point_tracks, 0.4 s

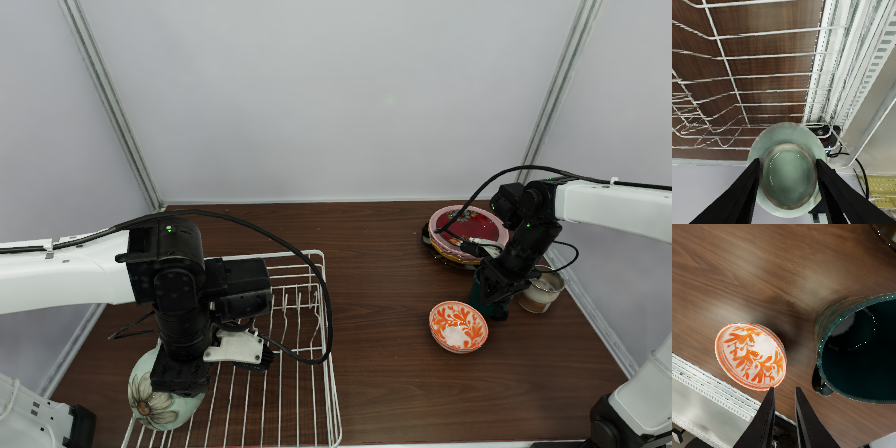R 305 147 685, -24 80 56, 88 -6 46, 19. L -208 218 507, -18 74 65, 4 67 -74, 54. Camera 657, -1 -77 -63
0: (522.1, 252.8, 0.618)
1: (483.0, 299.7, 0.676)
2: (496.3, 296.6, 0.694)
10: (186.5, 328.2, 0.429)
11: (187.3, 398.6, 0.480)
12: (200.9, 348.7, 0.535)

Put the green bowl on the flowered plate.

0: (522.1, 252.8, 0.618)
1: (482.7, 299.8, 0.676)
2: (496.5, 296.5, 0.694)
10: (177.5, 323.6, 0.418)
11: (186.2, 380.8, 0.485)
12: (192.3, 358.1, 0.509)
